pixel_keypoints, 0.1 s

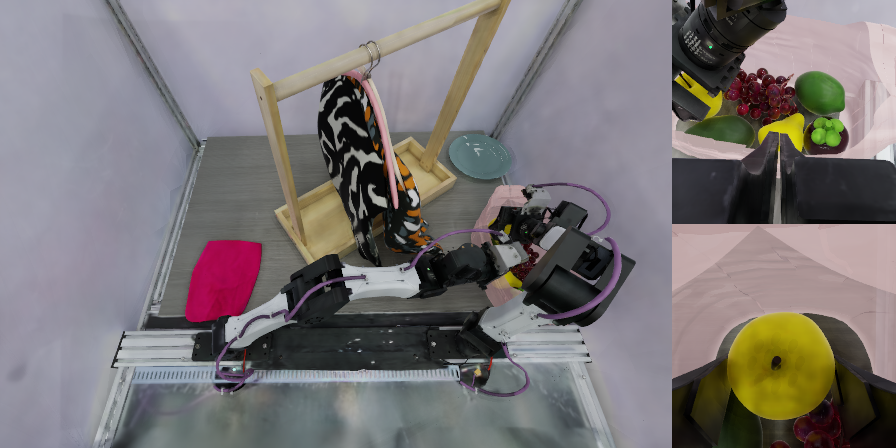R 507 13 903, -8 -33 94, 100 3 9, 76. L 419 106 739, 96 -13 23, 23 84 -48, 0. Camera 852, -2 -50 -87

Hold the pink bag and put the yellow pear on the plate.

R709516428669492438688492433 L624580512665574518661563518
